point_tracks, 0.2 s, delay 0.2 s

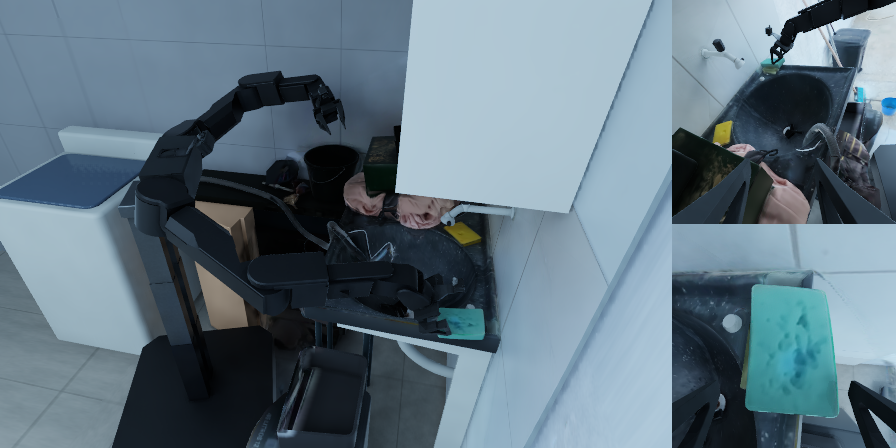R 275 228 1017, 68 55 49, -11 73 -68, 98. L 2 -319 1354, 35 82 -45, -92 38 -2, 50. Camera 826, 0 -83 -56
0: (417.5, 291.9, 0.959)
1: (443.4, 294.6, 1.057)
2: (446.9, 336.0, 0.977)
10: (324.6, 104.2, 1.408)
11: (327.1, 132.6, 1.353)
12: (346.3, 124.7, 1.355)

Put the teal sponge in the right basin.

0: (423.4, 299.8, 0.971)
1: (448.5, 302.0, 1.070)
2: (452.0, 343.8, 0.988)
10: (324.6, 104.1, 1.408)
11: (327.1, 132.6, 1.353)
12: (346.4, 124.6, 1.354)
